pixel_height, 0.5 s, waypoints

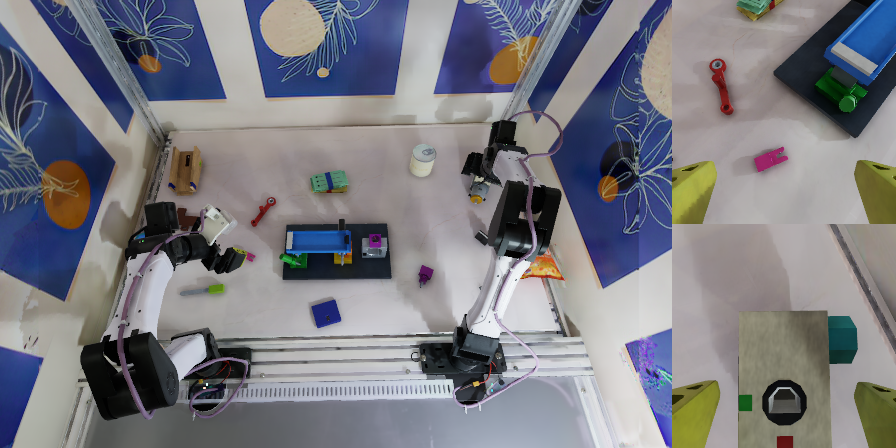R 429 882 683, 22 86 46, 91 -1 -42, 81. L -272 806 424, 54 69 48, 67 -1 -74, 85. Camera 949, -2 86 51, 100 2 0

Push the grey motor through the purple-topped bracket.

R485176062499498500501 L233242143500500500501
